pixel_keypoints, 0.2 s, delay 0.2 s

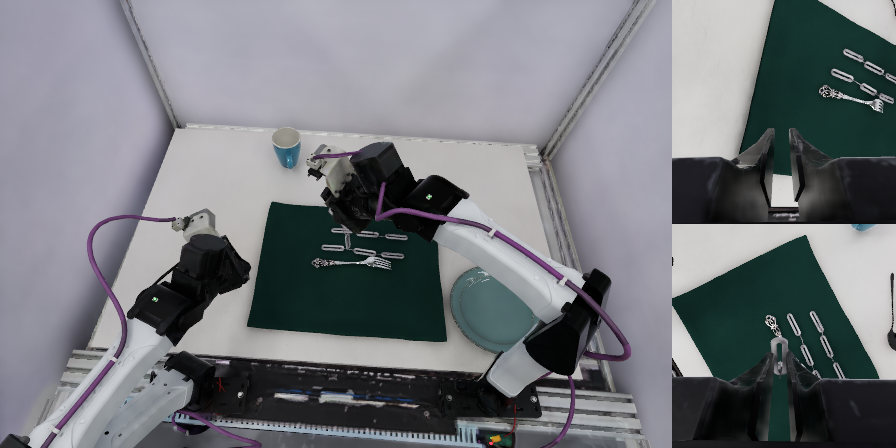R 4 -19 792, -61 -5 79, 54 -76 37, 12. L -198 88 849, 10 -32 94, 91 -35 -22, 15. Camera 930, 1 -55 -84

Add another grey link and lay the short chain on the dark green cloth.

R568502519531529530536513528 L368601505396570513381585509
